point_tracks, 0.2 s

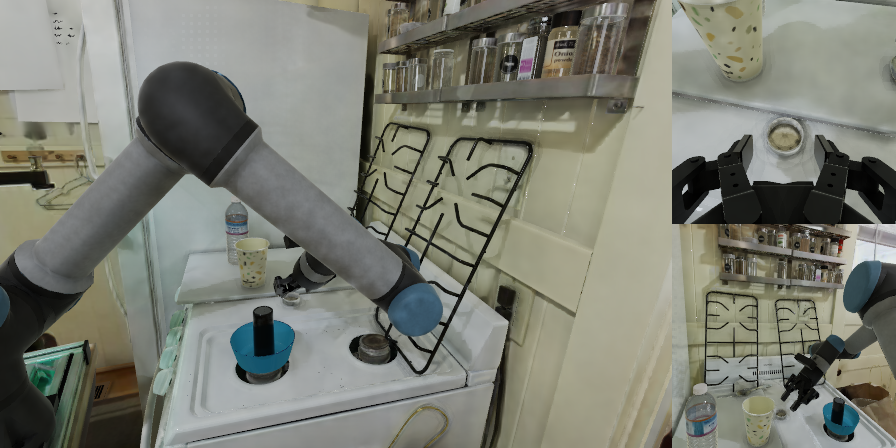R -94 153 821, -37 47 80, 88 -11 46, 55. Camera 478, 5 -95 -31
0: (312.0, 271.0, 0.724)
1: (280.6, 292.6, 0.803)
2: (310.6, 286.3, 0.838)

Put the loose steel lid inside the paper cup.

0: (309.8, 273.8, 0.738)
1: (279.2, 294.8, 0.817)
2: (308.6, 288.5, 0.852)
